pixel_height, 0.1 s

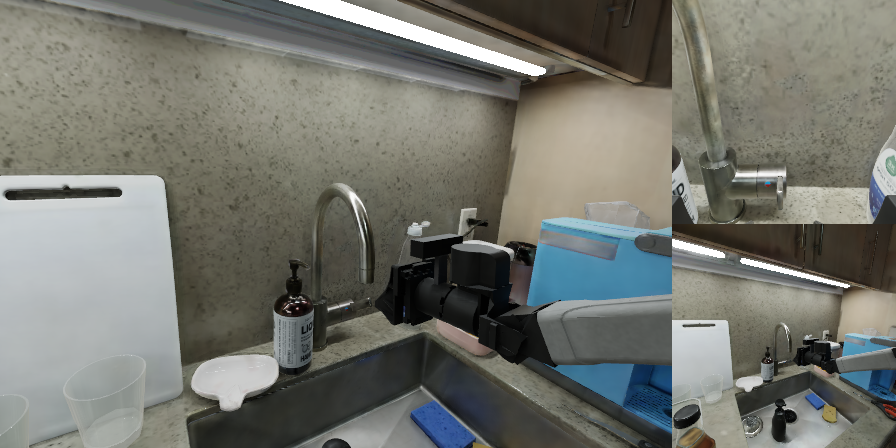R 111 269 540, -53 10 84, 85 0 53, 45. Camera 401, 1 22 98, 100 -4 0

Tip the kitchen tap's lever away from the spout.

R381307115502500501499
